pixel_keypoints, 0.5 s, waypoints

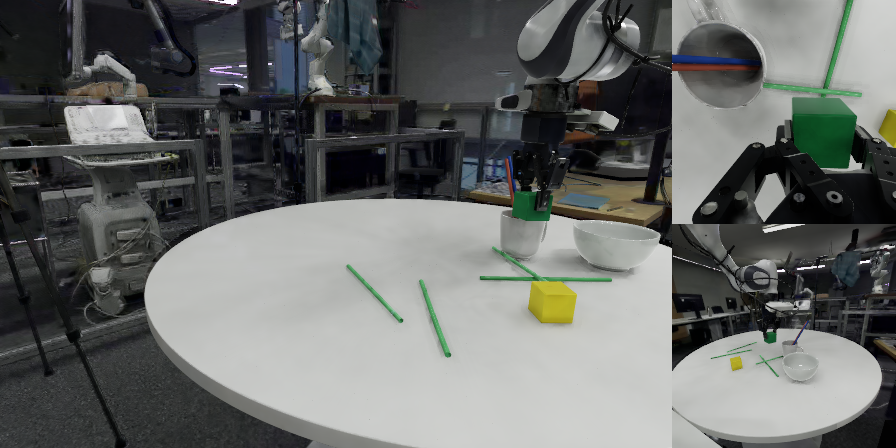R 378 -42 811, -4 96 26, 15 26 -95, 51. Camera 319, 0 -96 -26

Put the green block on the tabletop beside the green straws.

R626424509615512483626518537
